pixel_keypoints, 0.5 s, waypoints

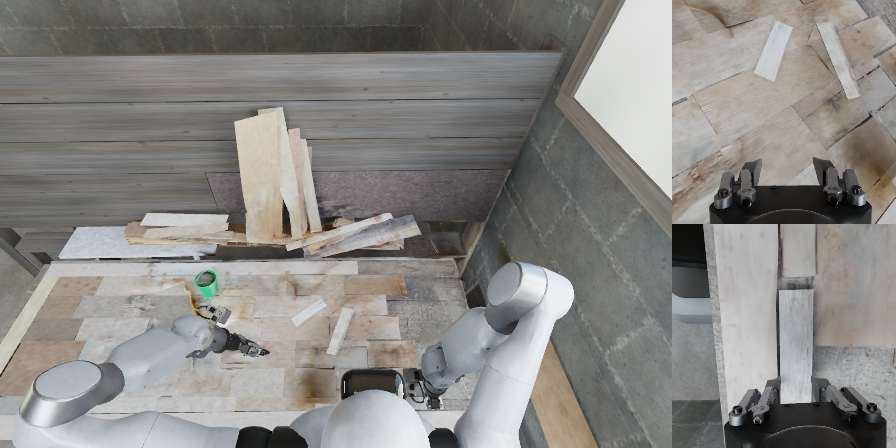R 294 568 1114, 9 68 73, -2 -73 68, 35. L -247 414 1160, 50 42 76, 77 18 -61, 59. Camera 1228, 0 -67 -74

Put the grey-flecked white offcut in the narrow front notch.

R591748501591777503588755497 L400677500435694497418678503
